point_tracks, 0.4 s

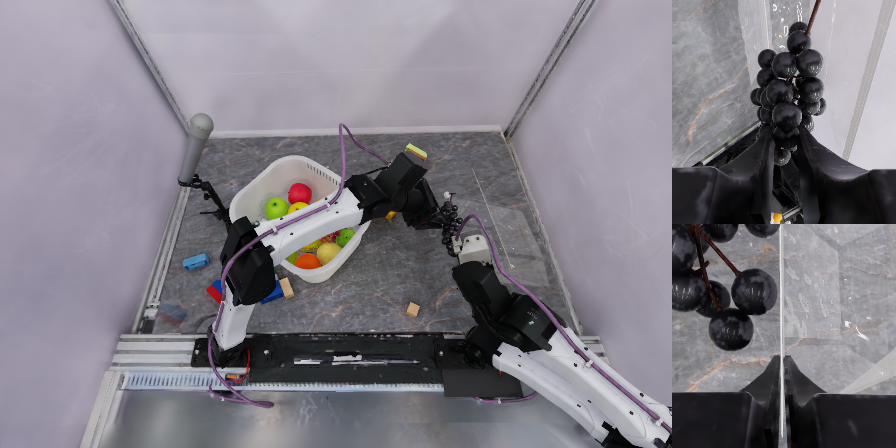R 330 112 764, 17 -45 88, 91 -26 -32, 2. L 244 -9 737, 76 9 64, 61 -42 -67, 15. Camera 853, -3 -50 -87
0: (484.4, 303.9, 0.659)
1: (467.9, 271.5, 0.767)
2: (477.4, 269.5, 0.760)
10: (409.0, 214.6, 0.660)
11: (447.0, 217.0, 0.725)
12: (434.6, 223.4, 0.748)

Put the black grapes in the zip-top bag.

0: (484.4, 303.9, 0.659)
1: (468.3, 271.4, 0.767)
2: (477.0, 269.6, 0.761)
10: (412.4, 211.2, 0.649)
11: (448.9, 210.0, 0.717)
12: (442.0, 214.3, 0.731)
